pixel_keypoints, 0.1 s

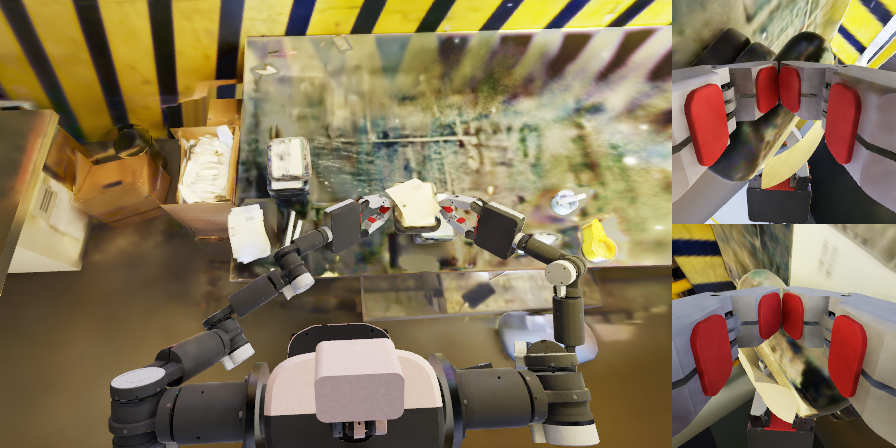R 352 -68 1201, -63 -43 65, 1 83 55, 12. L 180 -64 1204, 78 -35 52, 0 -83 -55, 12. Camera 1251, 0 -36 -93

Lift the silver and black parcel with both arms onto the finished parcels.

R639493500608463497606478502 L530491500557468501556477497
